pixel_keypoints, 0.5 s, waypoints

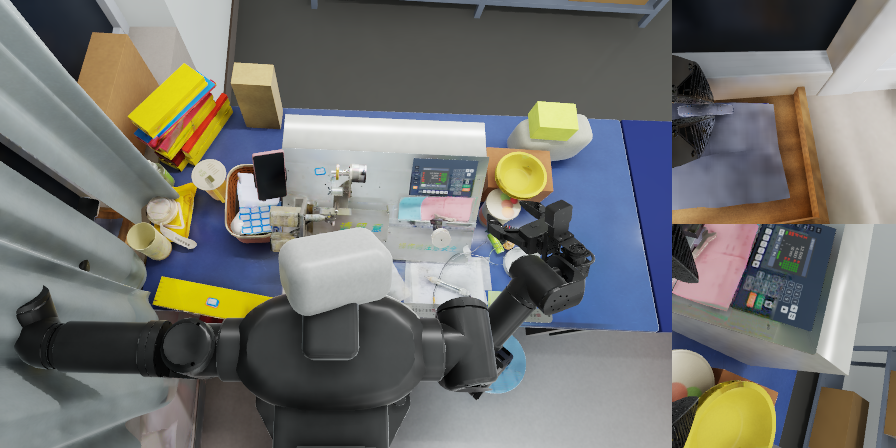R 437 -44 1158, -31 -53 79, 93 -35 13, 92. L -729 40 1316, -36 -10 93, 91 19 37, 9. Camera 1297, 0 -32 -95

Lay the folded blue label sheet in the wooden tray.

L252530503266523505251520501
